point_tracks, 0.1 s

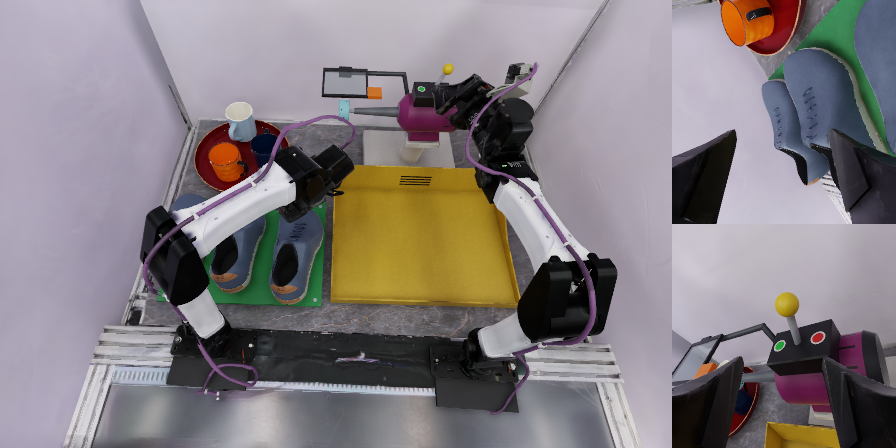R 246 -283 781, -20 -88 42, 81 10 58, 70. L -144 -78 826, -38 -19 91, 42 84 35, 83. Camera 903, 2 -50 -86
0: (469.1, 136.7, 0.730)
1: (435.9, 86.8, 0.755)
2: (462.1, 99.6, 0.807)
10: (286.2, 196.2, 0.717)
11: (283.5, 209.1, 0.844)
12: (261.9, 170.0, 0.808)

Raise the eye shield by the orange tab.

0: (456.8, 144.3, 0.729)
1: (421.6, 93.4, 0.743)
2: (451.4, 99.7, 0.792)
10: (286.2, 196.2, 0.717)
11: (283.5, 209.2, 0.844)
12: (261.8, 170.0, 0.808)
